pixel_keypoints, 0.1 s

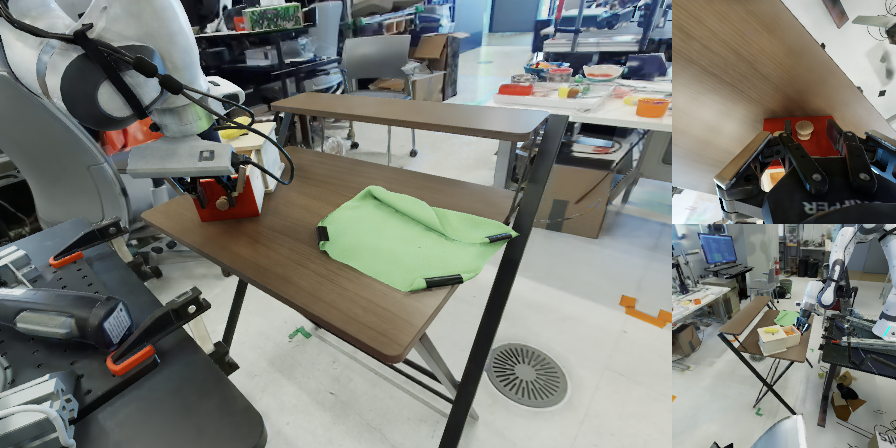R -212 -41 657, 2 65 76, -100 5 -2, 49. Camera 342, -10 -85 -52

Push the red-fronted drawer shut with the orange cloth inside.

R367389519403466516369468517
